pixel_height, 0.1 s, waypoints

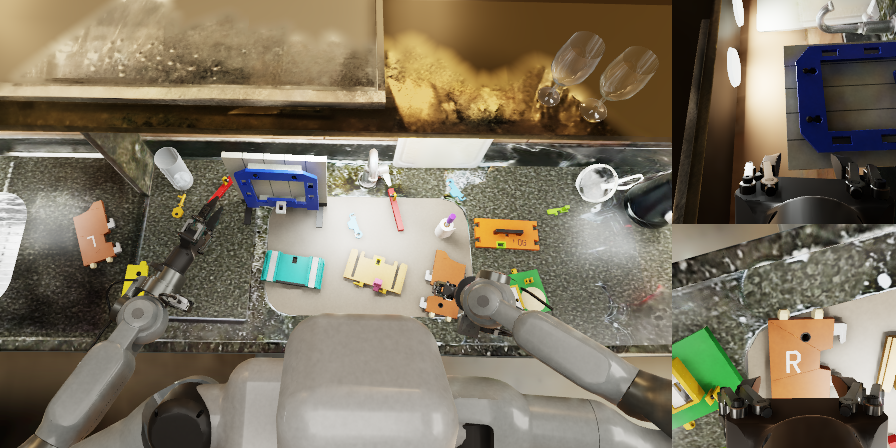R 316 1151 224, 6 97 25, -97 0 25, 82. L -251 952 378, 46 5 88, -6 100 -3, 58. Camera 1217, 1 94 33, 100 -1 0

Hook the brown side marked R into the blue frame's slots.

R451292040500500500501 L218206265500500499501
